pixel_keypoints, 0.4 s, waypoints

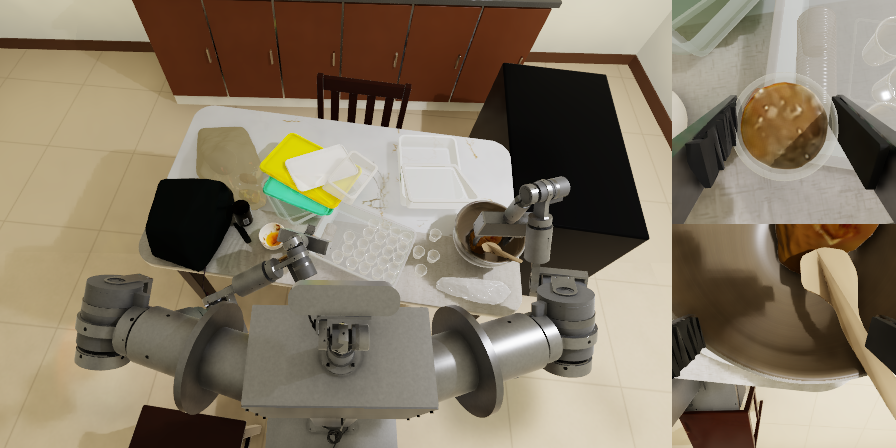R 530 61 1365, -2 48 88, 100 2 1, 96. L -85 58 1423, 13 1 99, 95 27 -13, 53. Camera 1382, 2 -48 -87

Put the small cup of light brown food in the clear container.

L506490535520497530505488532
